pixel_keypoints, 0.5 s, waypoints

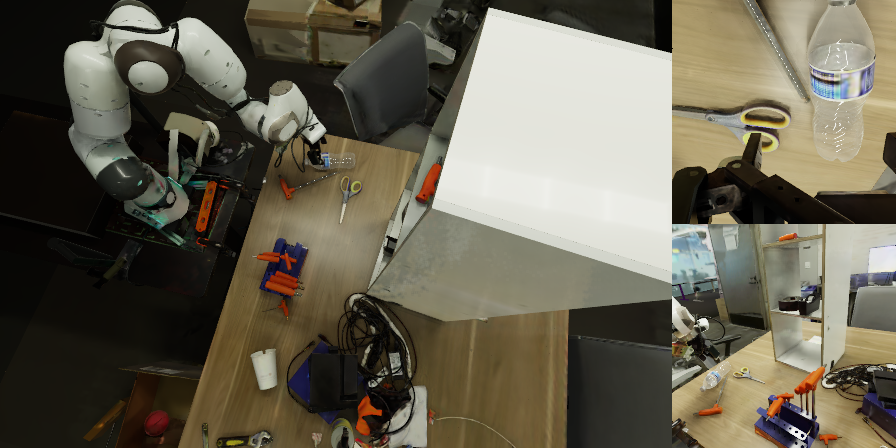R -46 -260 1265, 31 37 87, 10 -93 36, 82. Camera 1271, 0 -30 -95

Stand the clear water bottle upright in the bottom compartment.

R474370540485411541484377537
